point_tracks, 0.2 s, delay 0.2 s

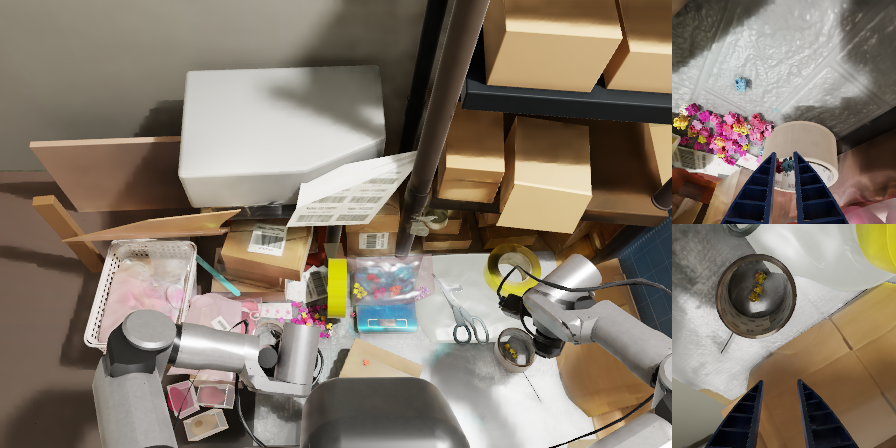R 457 250 1208, 25 47 85, 52 -80 29, 30. L -109 282 1260, -15 18 97, -78 59 -23, 15. Camera 1307, 2 -47 -88
0: (557.9, 324.9, 1.107)
1: (548.6, 353.4, 1.201)
2: (558.4, 333.0, 1.216)
10: (290.1, 355.2, 1.143)
11: (279.7, 357.9, 1.256)
12: (292.4, 347.6, 1.264)

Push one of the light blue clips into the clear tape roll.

0: (557.8, 324.9, 1.107)
1: (548.5, 353.6, 1.201)
2: (558.4, 333.0, 1.216)
10: (271.5, 331.4, 1.164)
11: (267.2, 342.1, 1.273)
12: (271.8, 334.2, 1.280)
